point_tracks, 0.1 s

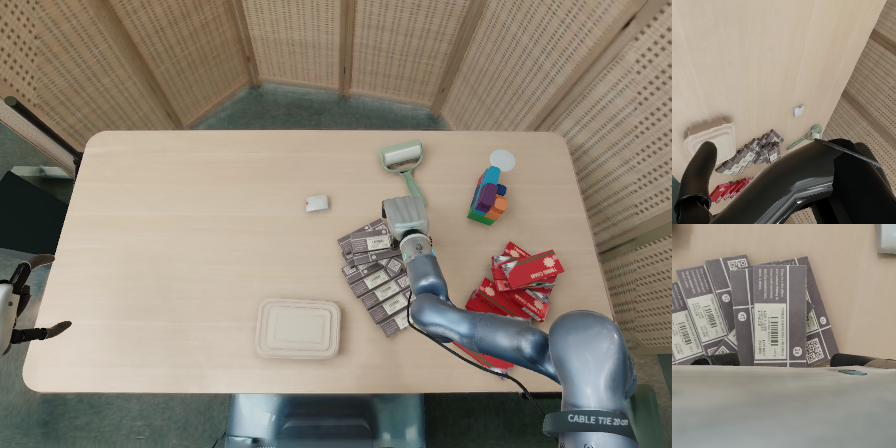R 123 18 846, -34 39 86, -16 -92 36, 70, tips -21 85 127, -37 142 138, -41 83 88, -49 72 68, -62 80 53. L -463 114 602, 49 -21 85, -11 -98 -17, 99, tips 18 66 136, 29 151 139, 31 77 82, 45 70 68, 61 81 61. Camera 897, 0 -36 -93
0: (416.4, 209.7, 0.743)
1: (393.3, 249.9, 0.830)
2: (385.2, 214.0, 0.862)
3: (-0.021, 0.085, 0.127)
4: (-0.037, 0.142, 0.138)
5: (-0.041, 0.083, 0.088)
6: (-0.049, 0.072, 0.068)
7: (-0.062, 0.080, 0.053)
10: (-44.6, 325.1, 0.500)
11: (46.3, 258.4, 0.592)
12: (63.9, 326.7, 0.613)
13: (0.018, 0.066, 0.136)
14: (0.029, 0.151, 0.139)
15: (0.031, 0.077, 0.082)
16: (0.045, 0.070, 0.068)
17: (0.061, 0.081, 0.061)

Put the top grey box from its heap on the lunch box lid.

0: (412.9, 211.2, 0.748)
1: (390.3, 250.6, 0.836)
2: (382.6, 215.9, 0.867)
